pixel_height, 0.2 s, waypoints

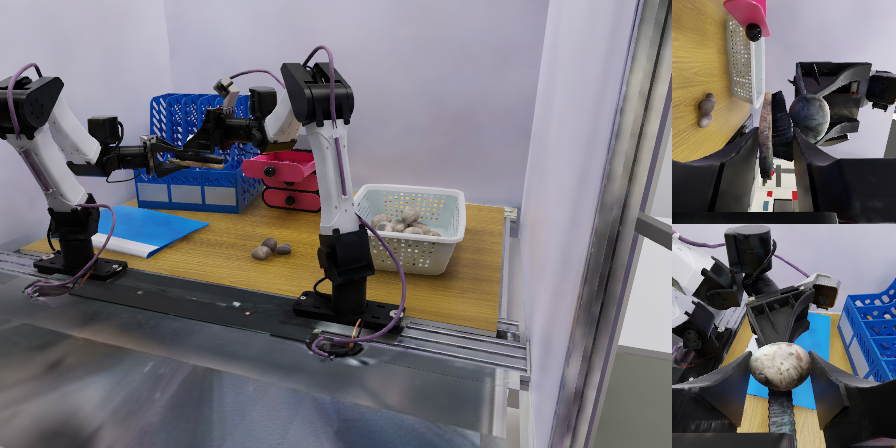R -337 248 1176, -99 -4 16, 16 4 99, 57. L -366 290 1178, 95 3 30, 2 -100 3, 33. Camera 493, 0 36 93, 100 0 0

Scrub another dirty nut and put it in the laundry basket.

R229133270498518497459 L184157206501500499467
